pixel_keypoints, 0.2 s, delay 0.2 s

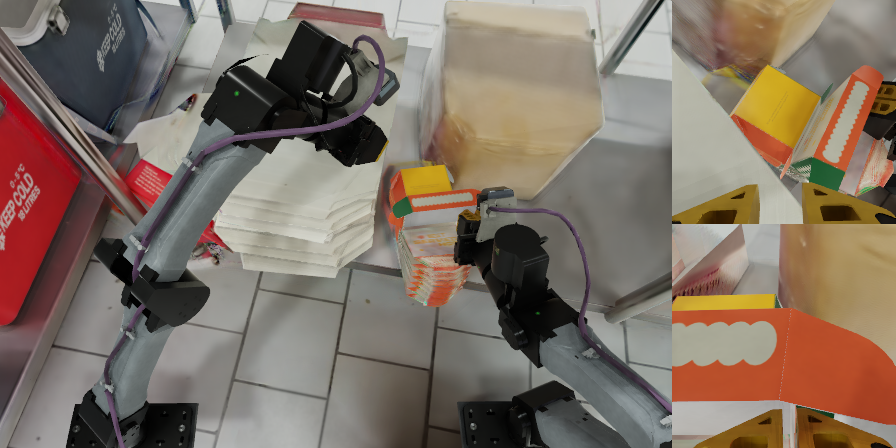R 229 -15 806, -13 -65 75, 99 -11 7, 1. L 56 -121 697, 66 9 74, 58 56 -59, 14. Camera 875, 0 -43 -90

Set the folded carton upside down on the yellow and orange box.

R661562504629489505638487505 L482347500544385502531371498
